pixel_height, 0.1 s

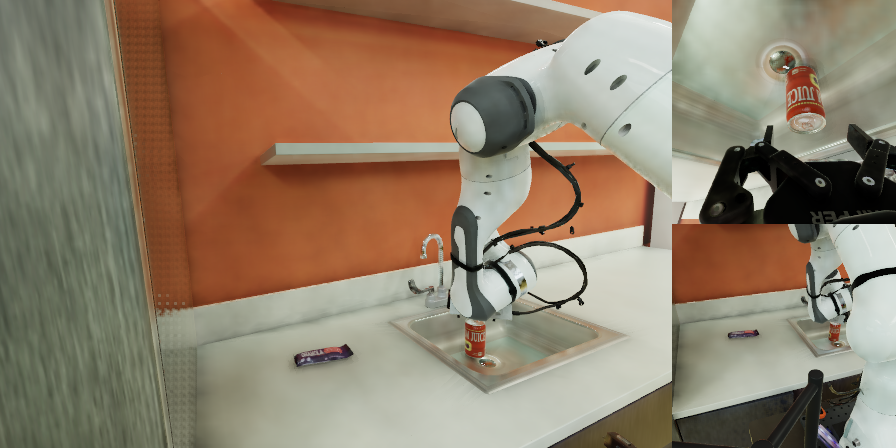R 378 414 886, 22 83 51, -93 2 38, 84. Camera 541, -1 14 99, 100 5 0

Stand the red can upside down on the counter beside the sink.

R475316125504503501500
